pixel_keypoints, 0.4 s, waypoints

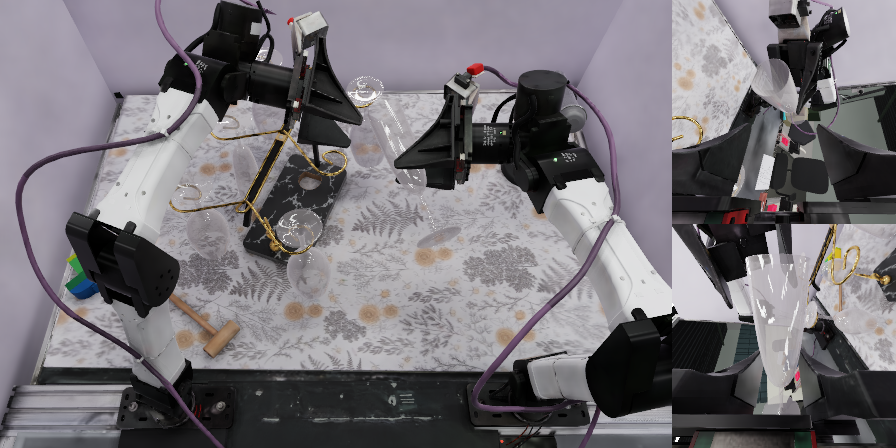R 97 -82 716, -98 -3 19, 17 34 93, 45. L 17 -139 719, 97 18 13, 16 -17 -97, 92. Camera 940, -2 -52 -85

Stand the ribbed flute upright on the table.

R660413484570397484571417481 L436330499525336484514389484
